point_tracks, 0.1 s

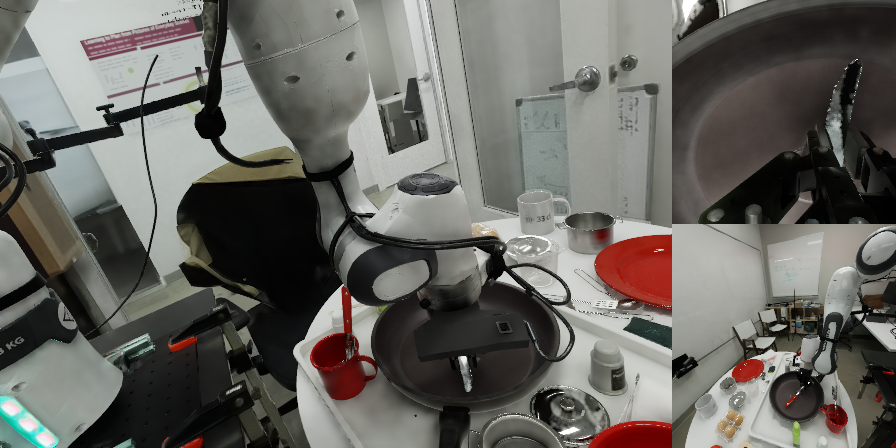R 209 228 600, 30 82 49, -95 22 22, 17. Camera 510, -28 -90 -35
0: (453.0, 311.6, 0.541)
1: (475.3, 361.2, 0.596)
2: (452.3, 364.4, 0.604)

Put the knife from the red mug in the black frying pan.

0: (457.7, 314.0, 0.544)
1: (473.1, 362.9, 0.603)
2: (460.7, 364.7, 0.607)
